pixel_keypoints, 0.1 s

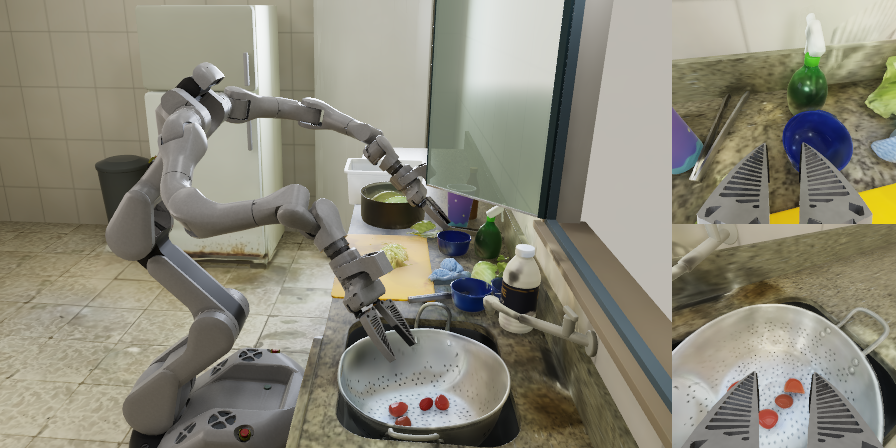R 139 268 1285, 53 84 -14, -61 27 -74, 69. L 368 -4 1995, 68 73 7, -27 33 -90, 43. Camera 920, 0 -94 -34

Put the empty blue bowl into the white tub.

R534613500575670502551698498 L589466501611511498613500503
